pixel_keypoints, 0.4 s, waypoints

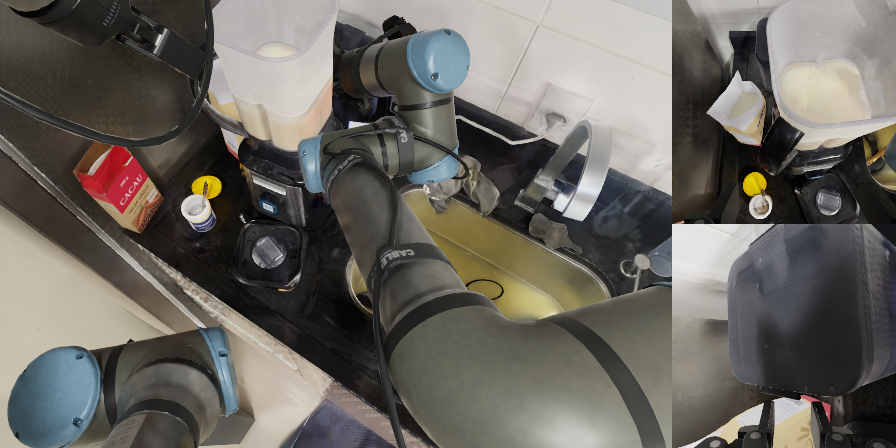R -18 -266 791, -47 -21 86, 53 71 46, 29. L -183 -191 496, 27 3 96, 83 49 -25, 88. Camera 939, 0 -45 -89

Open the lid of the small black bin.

R524281508487282515493296498
